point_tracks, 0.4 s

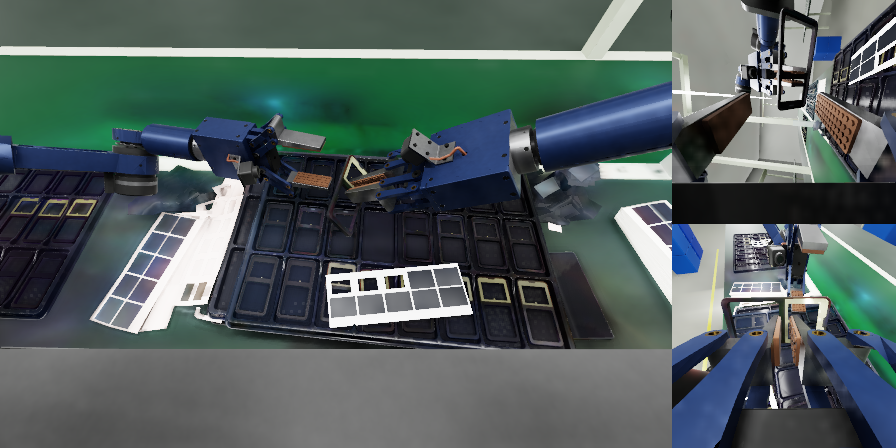R 32 -45 415, -75 12 65, 29 -82 49, 9. L -18 -80 433, 94 19 -27, 11 59 80, 63. Base. Head 0 57. Camera 533, -1 -55 -84
0: (451.8, 167.7, 0.338)
1: (357.7, 198.1, 0.408)
2: (363.3, 181.2, 0.422)
10: (245.8, 153.0, 0.465)
11: (326.9, 185.8, 0.466)
12: (318.2, 140.2, 0.399)
base: (0.000, 0.000, 0.000)
head: (0.000, 1.000)

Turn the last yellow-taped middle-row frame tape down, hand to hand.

0: (464.5, 170.4, 0.319)
1: (353.9, 181.7, 0.374)
2: (360.4, 167.0, 0.387)
10: (251.7, 156.9, 0.465)
11: (334.1, 180.4, 0.443)
12: (311.9, 129.7, 0.380)
head: (0.000, 0.998)
